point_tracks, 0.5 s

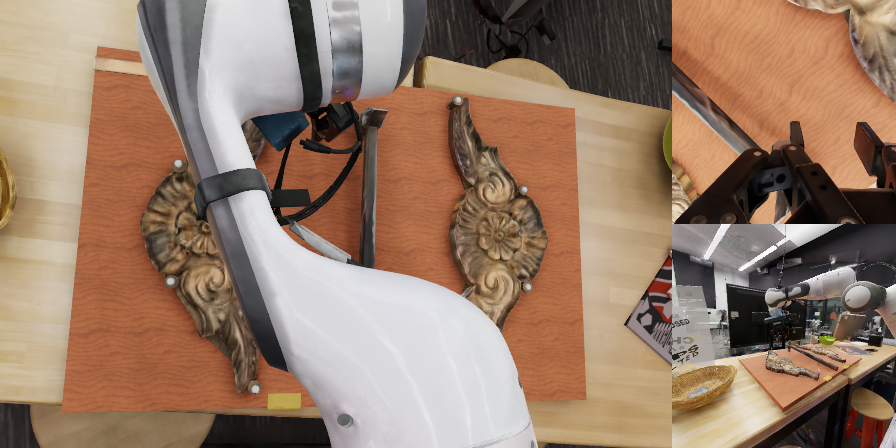R -34 -127 623, -7 32 94, -62 -76 21, 44. Camera 732, 24 -13 -96
0: (310.2, 58.6, 0.510)
1: (324.0, 138.9, 0.616)
2: (292.5, 102.0, 0.630)

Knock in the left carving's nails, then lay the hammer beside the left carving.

0: (299.8, 56.8, 0.507)
1: (354.8, 124.4, 0.605)
2: (312.4, 104.9, 0.629)
